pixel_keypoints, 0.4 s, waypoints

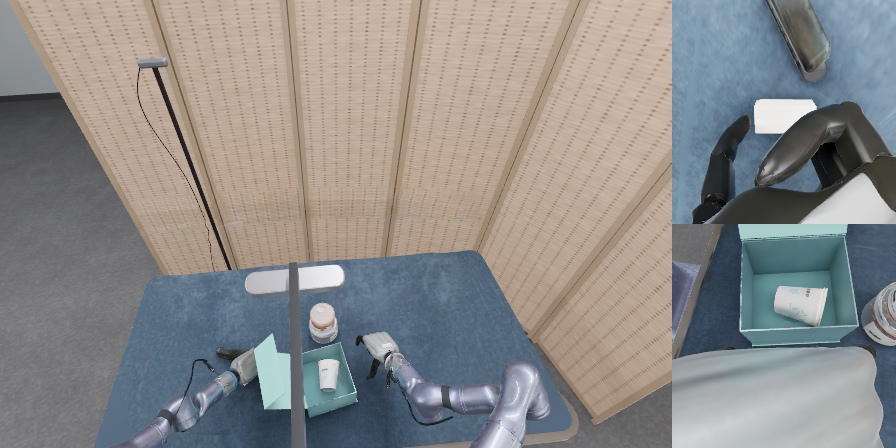R 88 426 1082, -54 68 49, -24 -68 69, 99, tips -17 70 141, -22 153 145, -31 82 98, -43 82 79, -60 84 69. L -300 505 1178, -16 62 77, 67 -50 54, 68, tips 1 77 137, 11 132 156, 20 80 97, 33 81 78, 48 86 68. Camera 1221, -2 -71 -71

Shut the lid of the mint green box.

R551668518532727514521669519t500501500i500499500 L406695468420699472396731466t500500500i500499500
